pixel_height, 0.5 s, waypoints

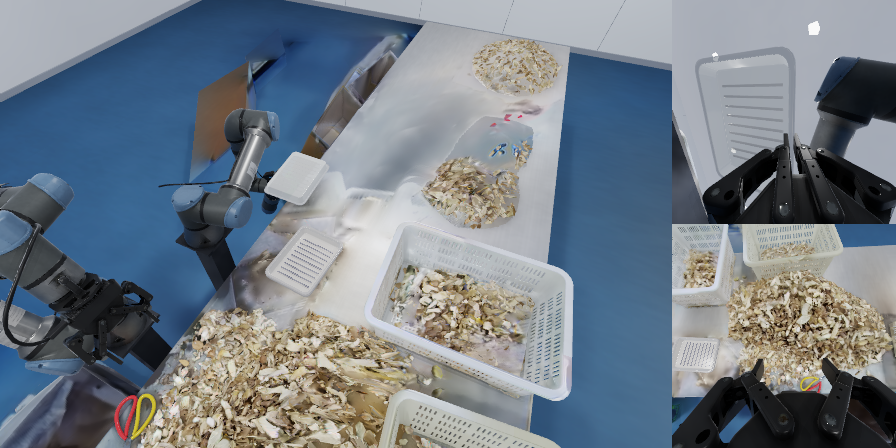R -388 685 266, 42 88 -20, -45 1 -89, 87. L -242 1021 1133, 31 -93 -18, -85 -36 38, 9. Camera 1102, 0 77 64, 100 0 0

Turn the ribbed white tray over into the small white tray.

L281166150571480489491
